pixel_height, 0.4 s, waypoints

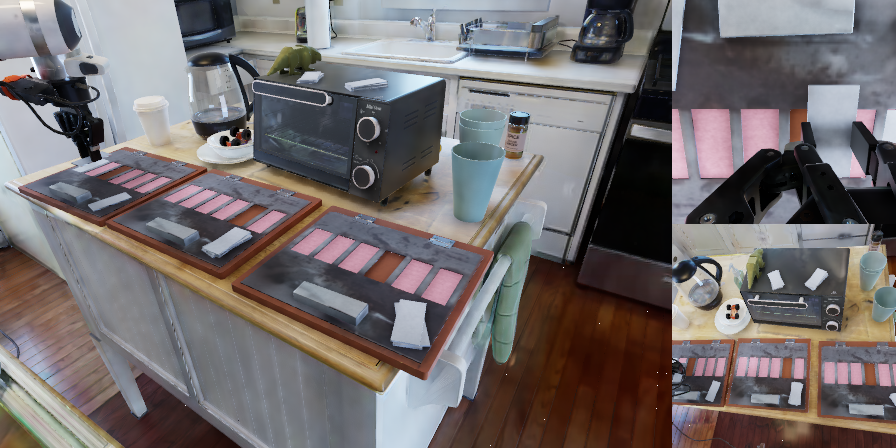R -558 338 877, -3 100 2, -86 -3 51, 33. Camera 410, -2 52 85, 100 3 0

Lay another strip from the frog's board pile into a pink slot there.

R098158047498503496467
